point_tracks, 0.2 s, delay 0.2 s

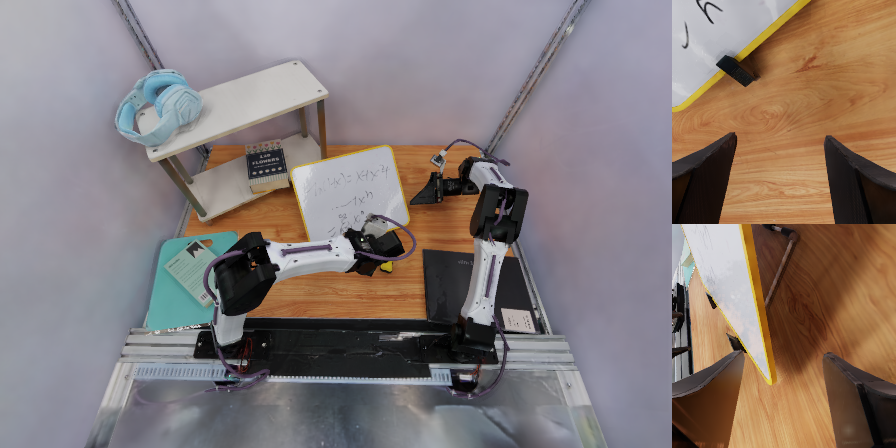R 268 -80 973, -94 3 33, 33 -8 94, 61. L 51 103 854, -1 -11 99, 92 39 5, 60. Camera 861, -1 -51 -86
0: (453.2, 198.2, 0.933)
1: (414.2, 200.5, 0.935)
2: (415.9, 200.5, 1.011)
10: (356.3, 269.0, 0.735)
11: (365.3, 263.7, 0.856)
12: (340.6, 253.3, 0.852)

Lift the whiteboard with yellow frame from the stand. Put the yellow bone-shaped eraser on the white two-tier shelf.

0: (453.3, 198.1, 0.932)
1: (414.4, 199.7, 0.932)
2: (415.7, 199.9, 1.008)
10: (374.7, 268.9, 0.742)
11: (387.8, 262.8, 0.856)
12: (362.2, 254.0, 0.864)
